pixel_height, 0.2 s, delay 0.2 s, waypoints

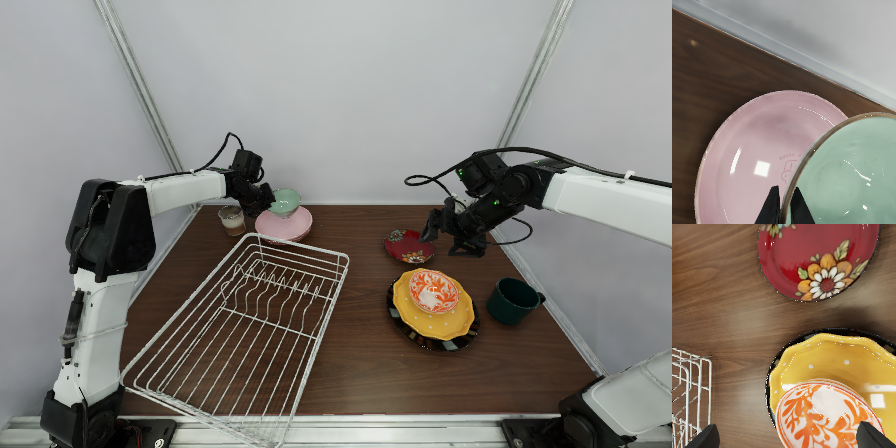R 238 404 414, -33 89 30, 91 39 -15, 78. L -227 466 665, 11 74 66, 90 -35 25, 6. Camera 582, 0 63 77, 100 0 0

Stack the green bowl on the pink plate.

R438247174500495498501 L266207110499500502494
